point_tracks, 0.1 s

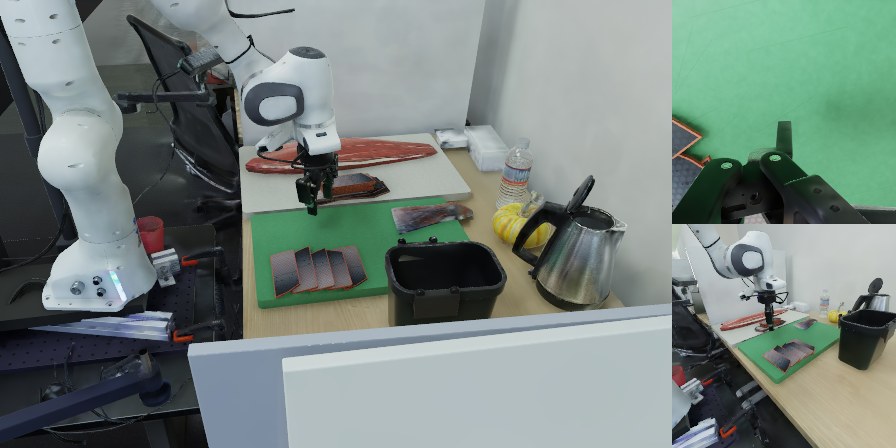R -36 -46 1210, 4 80 60, 48 -54 69, 66. Camera 741, 0 -82 -57
0: (316.9, 157.1, 1.138)
1: (310.5, 213.8, 1.180)
2: (329.3, 194.1, 1.239)

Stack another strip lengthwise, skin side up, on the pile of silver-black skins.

0: (309.1, 164.4, 1.113)
1: (301.0, 221.2, 1.159)
2: (325.4, 202.2, 1.212)
